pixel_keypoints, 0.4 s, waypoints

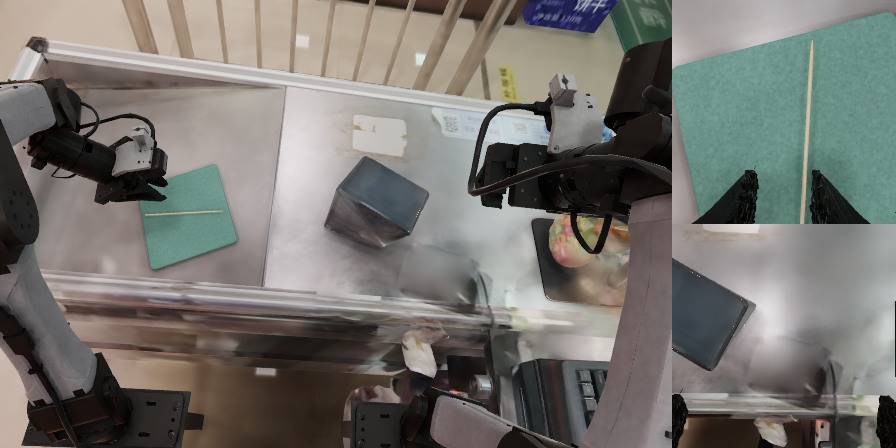R 224 -46 516, -10 -2 99, 99 10 11, 94. L -311 -60 736, 55 32 77, 7 90 -42, 28. Camera 708, 14 -43 -89

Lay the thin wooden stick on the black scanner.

L270421535335480522339449521
